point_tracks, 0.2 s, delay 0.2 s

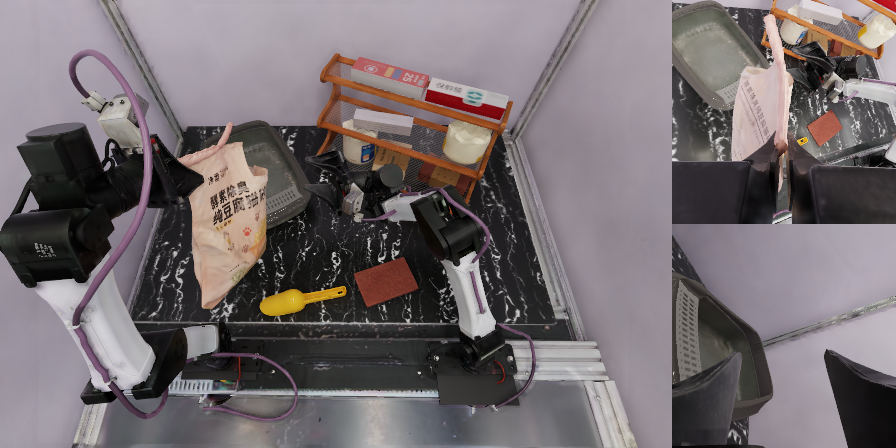R -66 -122 921, -97 7 -23, 12 -70 -70, 75. L -234 -78 602, 36 -50 79, 91 3 -40, 5. Camera 948, -2 -51 -86
0: (355.5, 173.5, 0.949)
1: (308.4, 189.8, 0.955)
2: (311.1, 159.4, 0.888)
10: (135.3, 210.9, 0.507)
11: (199.1, 176.1, 0.597)
12: (187.7, 176.4, 0.607)

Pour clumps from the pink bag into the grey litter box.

0: (344.8, 185.4, 0.957)
1: (297.8, 201.0, 0.959)
2: (300.3, 171.0, 0.895)
10: (129.5, 199.6, 0.487)
11: (193.6, 151.8, 0.559)
12: (184.2, 151.4, 0.568)
